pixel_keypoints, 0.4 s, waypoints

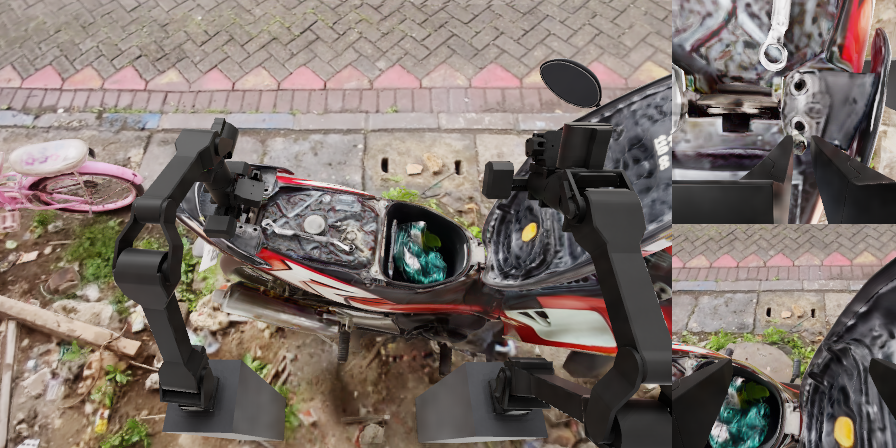R 348 -96 731, 4 -33 94, 100 1 -4, 86. L -228 -20 917, 7 50 86, -10 86 -49, 9. Camera 881, -2 -50 -87

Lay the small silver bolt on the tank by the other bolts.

R718447500658423500716423500 L414443488443481493442470487
